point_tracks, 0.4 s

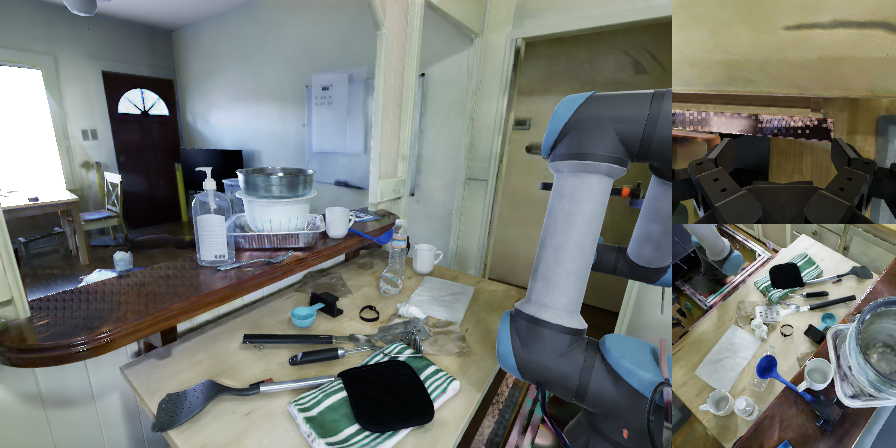R 616 308 967, -29 93 21, 60 1 80, 85. Camera 525, 2 -96 -28
0: (560.4, 291.7, 0.942)
1: (541.1, 332.0, 0.925)
2: (544.4, 323.4, 1.009)

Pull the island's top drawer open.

0: (567.7, 293.9, 0.930)
1: (548.3, 334.9, 0.912)
2: (551.1, 326.1, 0.996)
